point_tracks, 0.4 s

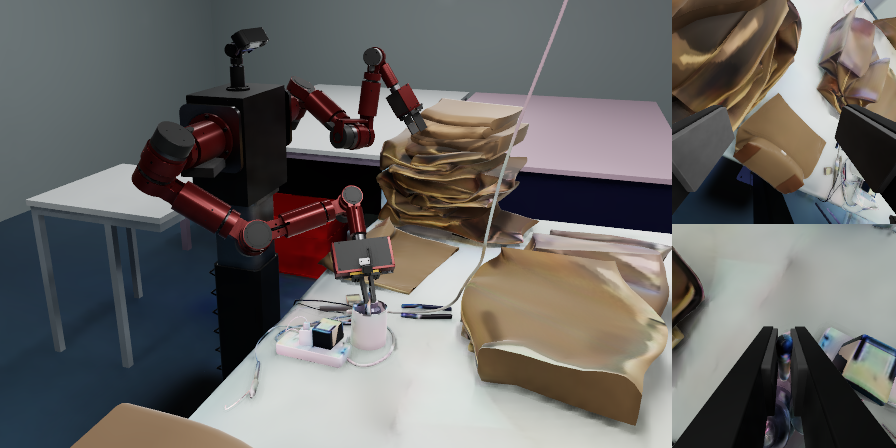R 82 180 1593, 15 92 -37, -99 11 -12, 8. L 278 -326 2197, 51 85 10, 19 1 -98, 78. Camera 866, 0 -94 -34
0: (361.4, 251.6, 1.637)
1: (375.0, 296.3, 1.594)
2: (363.8, 297.7, 1.591)
10: (400.2, 97.3, 2.185)
11: (422.4, 126.1, 2.150)
12: (413.5, 130.1, 2.245)

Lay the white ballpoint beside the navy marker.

0: (361.5, 229.8, 1.604)
1: (373.9, 274.9, 1.560)
2: (365.8, 276.0, 1.558)
